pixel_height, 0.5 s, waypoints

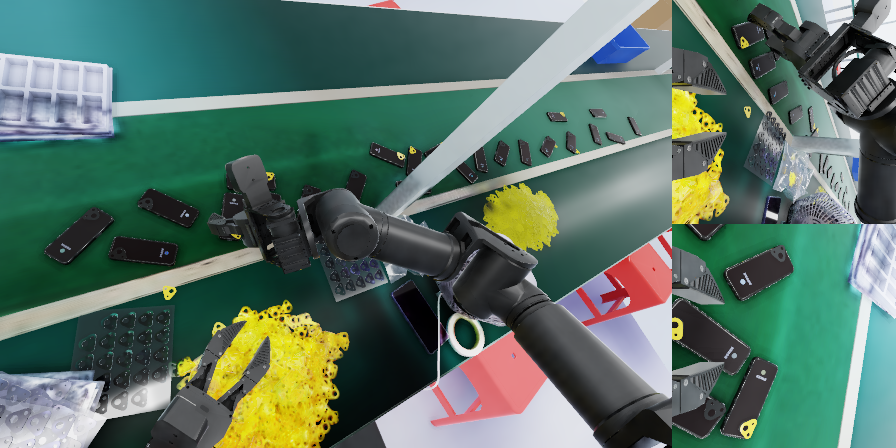R 5 647 312, -36 81 47, 79 -1 61, 64. L 65 590 59, 47 39 79, 86 0 -51, 42. Camera 691, 31 85 42, 94 -34 0

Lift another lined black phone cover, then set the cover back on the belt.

R233212043499503500501 L251324110506496496500
